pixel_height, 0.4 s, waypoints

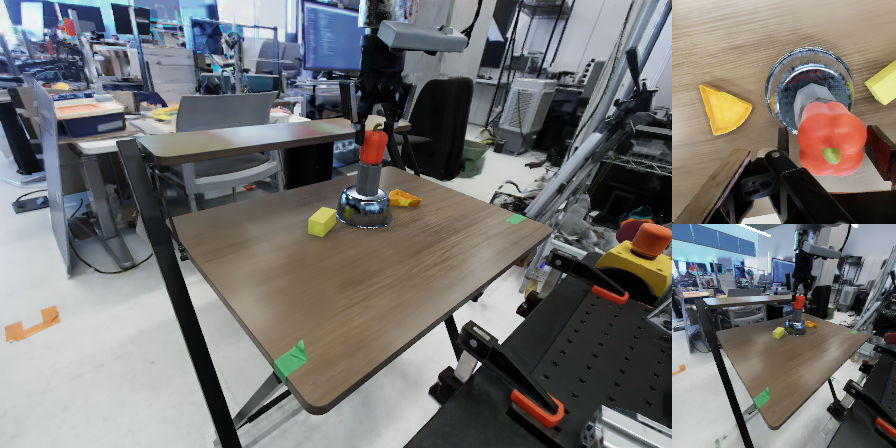R 80 143 595, 2 100 -2, -87 1 -49, 59. Camera 282, 4 48 88, 100 -8 0

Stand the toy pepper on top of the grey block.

R375125164502501502529
